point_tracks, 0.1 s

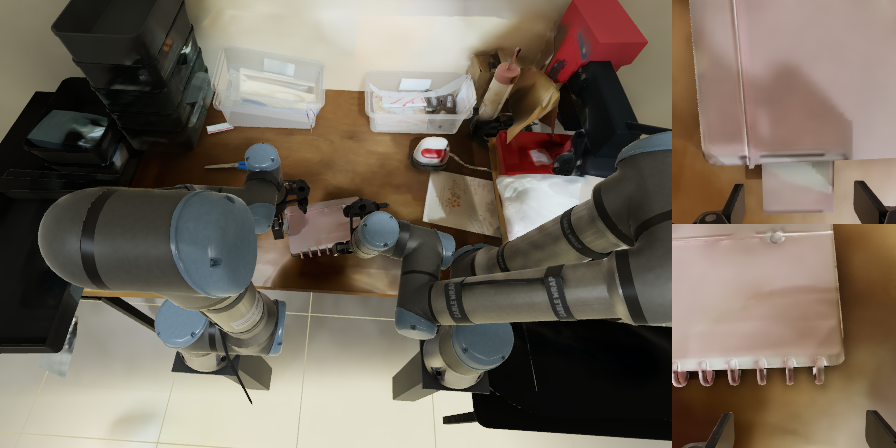R 63 67 1008, -6 18 98, 99 -14 9, 88. L -168 5 1084, -1 50 87, 17 86 -49, 76. Camera 978, 1 -50 -87
0: (365.1, 242.9, 0.890)
1: (339.7, 251.3, 1.003)
2: (378.2, 245.8, 1.012)
10: (273.6, 203.5, 0.979)
11: (280.6, 239.9, 1.060)
12: (277.5, 211.9, 1.107)

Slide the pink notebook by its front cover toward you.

0: (365.1, 242.9, 0.890)
1: (339.7, 251.4, 1.003)
2: (378.2, 245.8, 1.012)
10: (276.5, 207.2, 0.994)
11: (283.6, 244.5, 1.073)
12: (279.6, 213.7, 1.125)
